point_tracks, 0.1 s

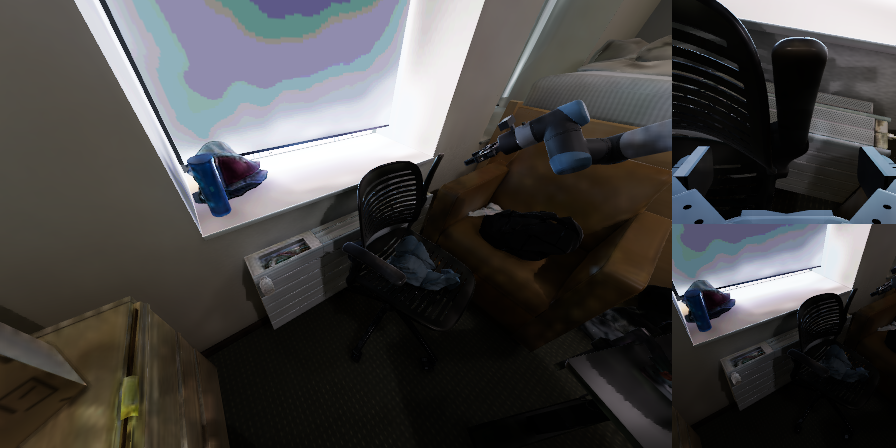R 532 -256 835, -52 20 83, 68 -48 54, 85. Camera 488, 2 -76 -65
0: (506.8, 143.7, 0.735)
1: (466.0, 163.7, 0.806)
2: (474.9, 155.3, 0.863)

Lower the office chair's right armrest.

0: (507.2, 142.9, 0.741)
1: (466.7, 162.7, 0.812)
2: (475.5, 154.5, 0.869)
